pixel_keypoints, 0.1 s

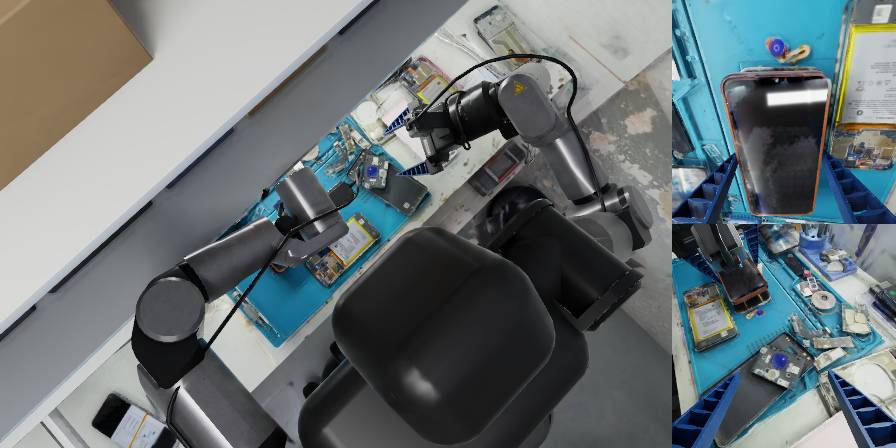R 123 -147 995, -71 30 63, -27 -95 15, 87. L -77 15 1014, -14 10 99, 67 74 2, 78. Camera 1051, 0 -15 -99

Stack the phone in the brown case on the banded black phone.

R609356500566428500552360499 L468503504477534503450489504
